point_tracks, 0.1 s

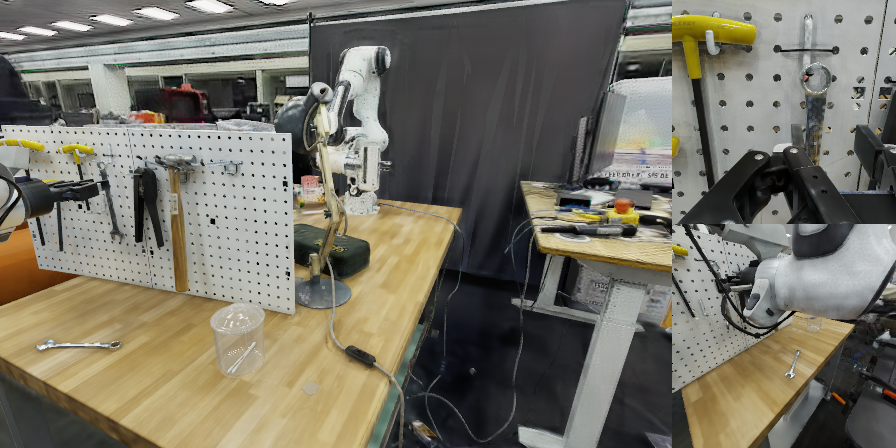R -546 -90 780, 31 -31 90, 95 9 -30, 42. Camera 444, 1 -95 -30
0: (38.3, 196.7, 0.672)
1: (86.0, 183.6, 0.789)
2: (106.2, 185.2, 0.770)

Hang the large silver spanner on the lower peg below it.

0: (47.3, 199.4, 0.692)
1: (90.9, 187.0, 0.810)
2: (111.6, 188.7, 0.793)
